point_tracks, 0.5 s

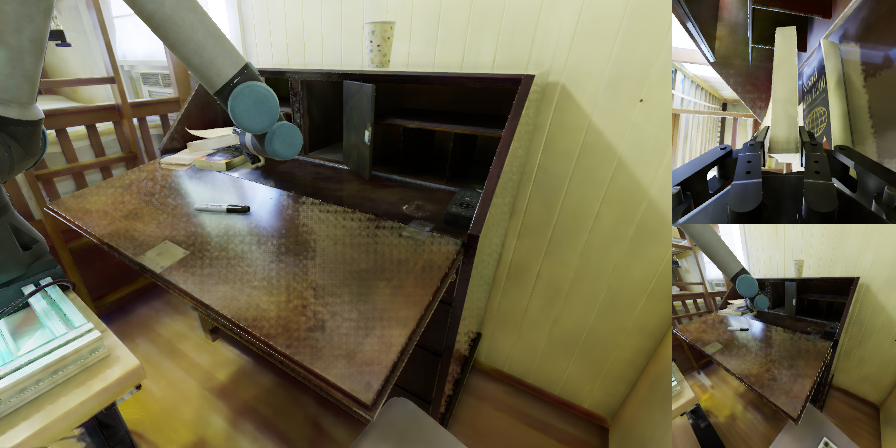R -262 -234 888, -56 -24 80, 19 90 40, 25. Camera 296, -1 -88 -47
0: (255.4, 139.3, 0.792)
1: (236.9, 129.5, 0.879)
2: (242.0, 146.0, 0.897)

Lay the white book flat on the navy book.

0: (256.1, 145.2, 0.800)
1: (238.8, 139.0, 0.891)
2: (241.4, 147.8, 0.900)
